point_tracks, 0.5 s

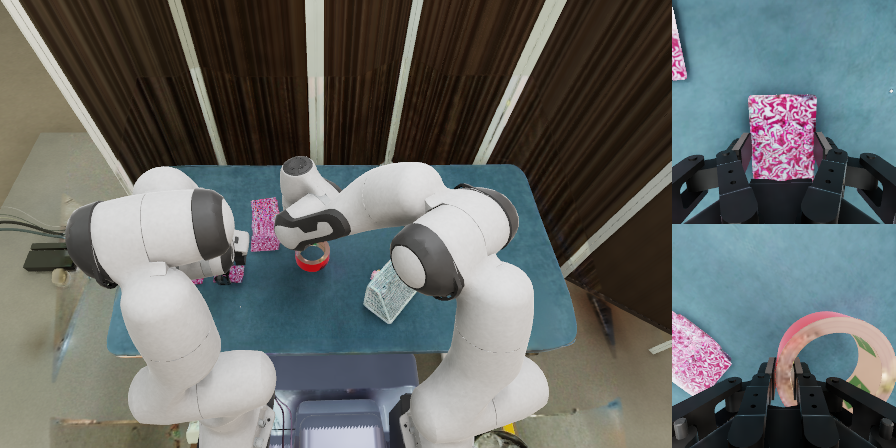R -100 49 1187, -4 55 83, 72 59 -36, 14. L -327 145 1219, -3 55 83, 2 83 -55, 53. Camera 1131, 3 -55 -83
0: (300.6, 217.4, 1.087)
1: (298.0, 237.1, 1.193)
2: (306.0, 244.1, 1.180)
10: (219.6, 252.5, 1.119)
11: (226.6, 283.1, 1.199)
12: (229.6, 261.3, 1.239)

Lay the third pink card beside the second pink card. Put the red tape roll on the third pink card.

0: (292.0, 219.0, 1.090)
1: (292.2, 240.0, 1.193)
2: (297.3, 243.8, 1.186)
10: (219.6, 253.9, 1.127)
11: (227.0, 284.1, 1.207)
12: (229.6, 262.4, 1.247)
